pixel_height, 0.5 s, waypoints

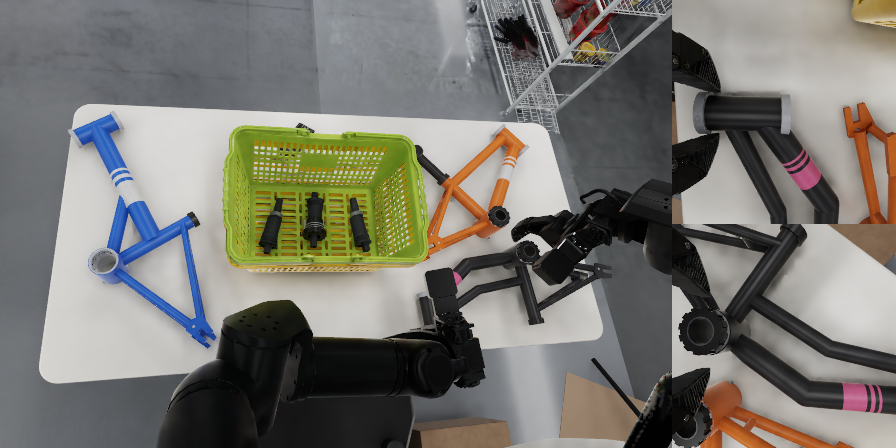R 594 809 270, 8 99 6, -72 1 70, 74. L 384 869 105, 25 94 23, 95 -29 14, 43. Camera 894, 18 92 35, 98 -20 0

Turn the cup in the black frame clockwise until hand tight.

R531251087494370493500 L433329025500500500483
